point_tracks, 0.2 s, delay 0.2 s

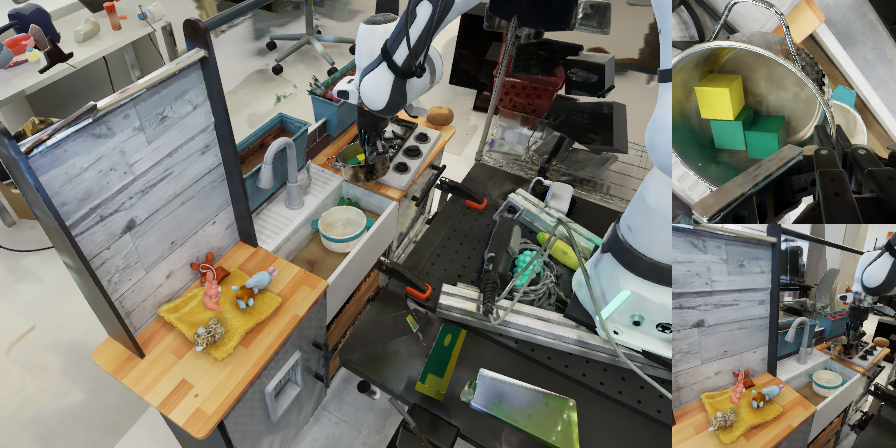R 82 -144 1124, 0 70 71, 30 68 -67, 7. Camera 926, 0 -71 -71
0: (373.1, 121.1, 1.039)
1: (368.3, 160.8, 1.133)
2: (372.3, 167.4, 1.115)

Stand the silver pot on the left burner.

0: (378.5, 106.0, 1.084)
1: (373.9, 146.3, 1.175)
2: (377.0, 150.9, 1.162)
